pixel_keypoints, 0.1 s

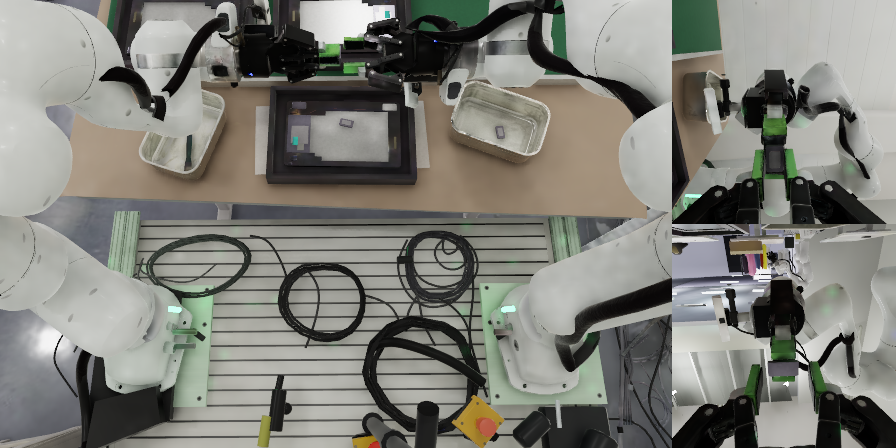R 24 -298 902, -100 1 0, 1 95 -31, 39. L -4 -299 903, 100 -1 0, 0 -32 -95, 16. Camera 973, 0 -31 -95

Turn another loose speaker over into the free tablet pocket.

R577247502511229501510268503 L430250500497243508498254492
